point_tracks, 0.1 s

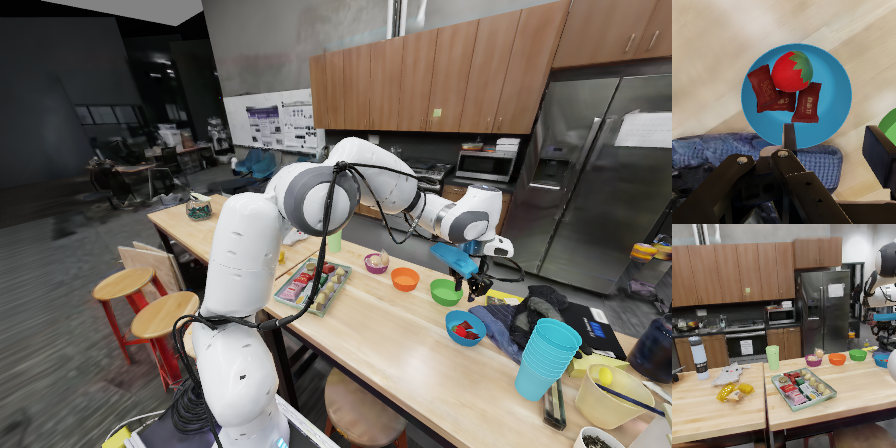R 400 216 720, 8 90 42, -30 -38 87, 49. Camera 701, -5 -90 -44
0: (470.7, 261.1, 0.669)
1: (473.4, 300.7, 0.690)
2: (456.0, 286.6, 0.750)

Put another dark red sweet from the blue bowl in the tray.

0: (476.9, 264.1, 0.668)
1: (477.6, 303.5, 0.691)
2: (459.9, 288.6, 0.750)
